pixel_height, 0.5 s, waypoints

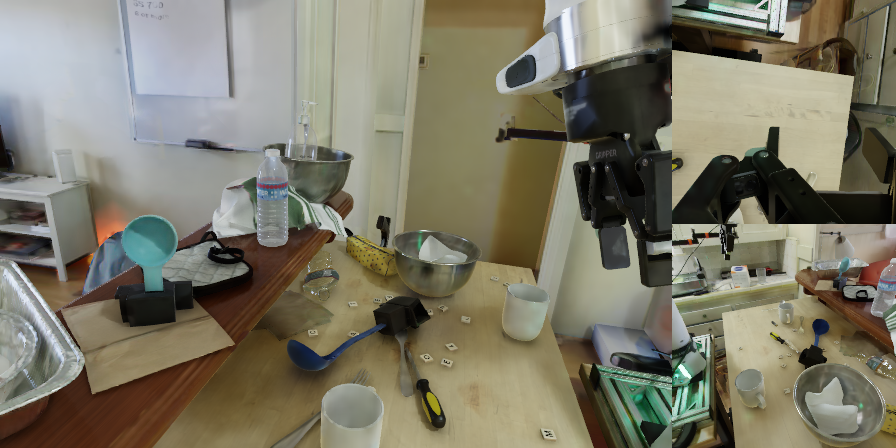R 264 150 332, 20 94 -27, -17 -24 -96, 64. Camera 514, 1 34 94, 100 -4 0

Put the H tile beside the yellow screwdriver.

R434218346512501520469
